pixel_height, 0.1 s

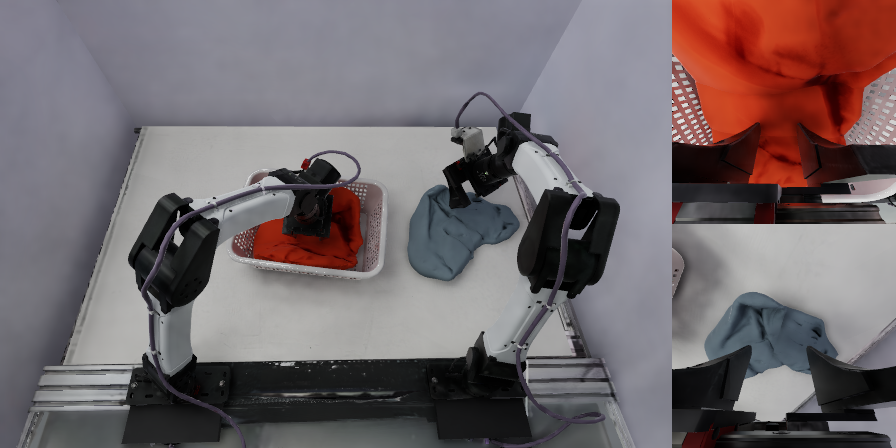R 334 754 547, -29 88 38, 82 3 57, 87. L -51 798 456, 4 93 37, 100 0 -10, 57. Camera 858, 2 85 52, 100 -2 0

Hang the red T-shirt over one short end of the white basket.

R466189122503511498501 L308236038498500502499
